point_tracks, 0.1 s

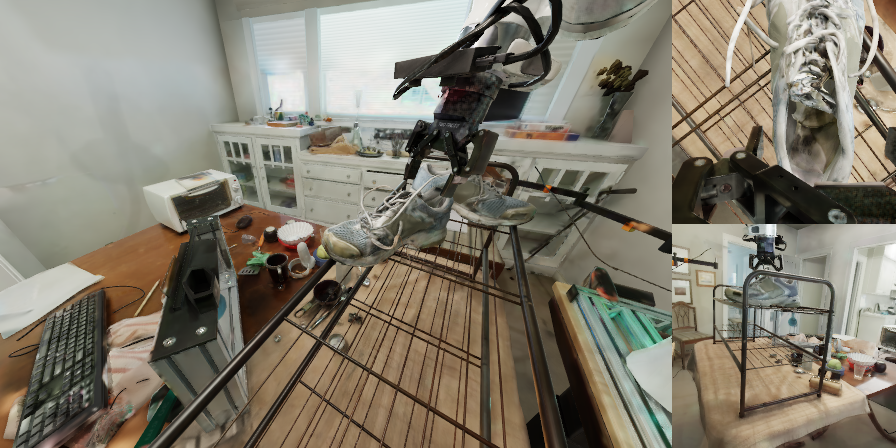R 163 -66 383, -23 87 43, -36 -49 80, 89. Camera 567, 0 -86 -51
0: (457.4, 115.4, 0.332)
1: (449.3, 199.6, 0.340)
2: (406.9, 178.3, 0.427)

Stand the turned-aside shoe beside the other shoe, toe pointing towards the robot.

0: (445.4, 138.0, 0.345)
1: (438.7, 218.6, 0.352)
2: (399.2, 194.7, 0.439)
